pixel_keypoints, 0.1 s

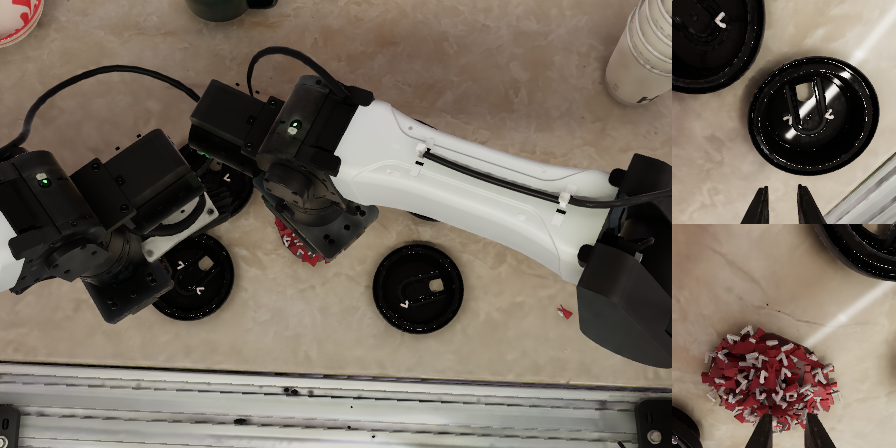R -19 -3 848, -1 25 97, 69 70 -17, 21. L -188 44 814, 4 21 98, 54 82 -20, 20. Camera 860, 1 -24 -97

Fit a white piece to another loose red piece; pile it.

R484431465471467470497507470 L265535500315598499293540500
